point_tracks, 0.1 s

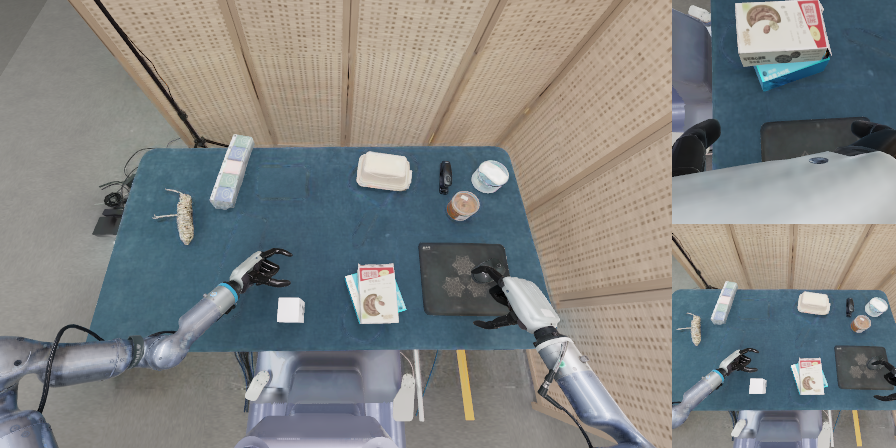R 321 167 609, -60 18 78, 10 -95 30, 100, tips -1 71 139, -8 158 142, -18 87 88, -34 86 78, -50 86 70. L -128 120 710, 100 -1 8, -8 -57 82, 92, tips -8 76 134, 1 154 141, 15 84 91, 30 86 77, 46 87 67. Camera 856, 0 -36 -93
0: (540.1, 299.4, 0.516)
1: (478.8, 325.6, 0.591)
2: (475.6, 271.1, 0.627)
3: (-0.001, 0.071, 0.139)
4: (-0.008, 0.158, 0.142)
5: (-0.018, 0.087, 0.088)
6: (-0.034, 0.086, 0.078)
7: (-0.050, 0.086, 0.070)
10: (241.3, 270.5, 0.700)
11: (289.2, 255.1, 0.756)
12: (286.2, 285.4, 0.664)
13: (-0.008, 0.076, 0.134)
14: (0.001, 0.154, 0.141)
15: (0.015, 0.084, 0.091)
16: (0.030, 0.086, 0.077)
17: (0.046, 0.087, 0.067)

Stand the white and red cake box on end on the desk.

0: (521.1, 287.7, 0.549)
1: (468.2, 322.0, 0.606)
2: (459.7, 270.4, 0.659)
10: (258.0, 266.7, 0.687)
11: (304.6, 252.7, 0.756)
12: (305.8, 277.7, 0.648)
